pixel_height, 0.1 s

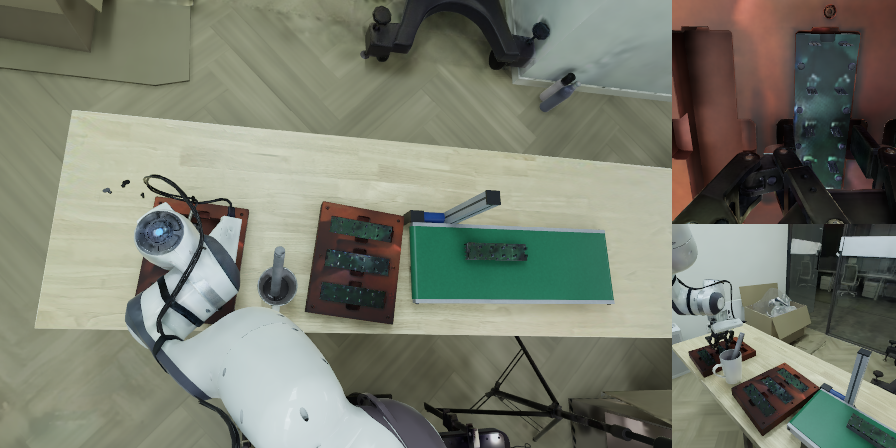R -148 959 107, 0 100 -1, -10 -1 -100, 47. Camera 1004, 18 96 20, 98 -18 0

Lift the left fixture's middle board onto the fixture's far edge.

R195261038500500500501
